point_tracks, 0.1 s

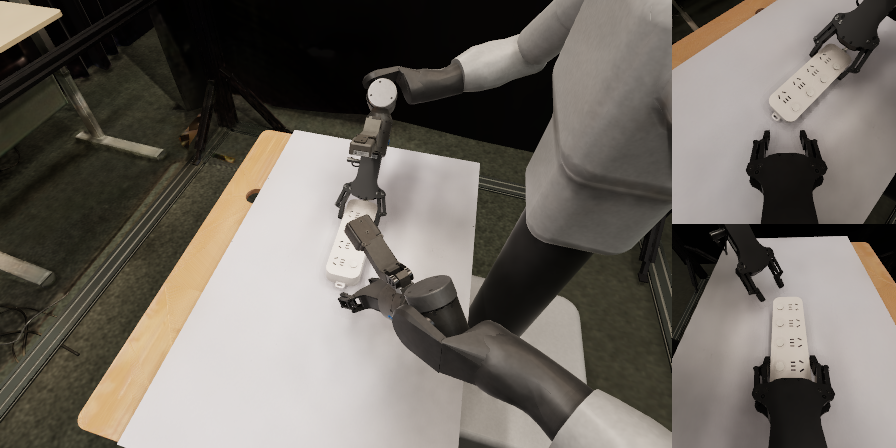R 49 -14 843, -20 98 3, -96 -20 17, 72. L 44 123 728, -32 5 95, 87 -38 31, 56. Camera 693, 0 -63 -77
0: (370.3, 162.6, 0.839)
1: (379.9, 221.9, 0.835)
2: (338.4, 213.3, 0.850)
10: (388.1, 298.4, 0.615)
11: (376.5, 281.3, 0.740)
12: (341.9, 299.1, 0.716)

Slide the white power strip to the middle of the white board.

0: (371.4, 159.6, 0.850)
1: (380.8, 218.2, 0.846)
2: (339.5, 209.6, 0.861)
10: (388.5, 294.4, 0.617)
11: (377.2, 277.5, 0.743)
12: (342.1, 295.4, 0.719)
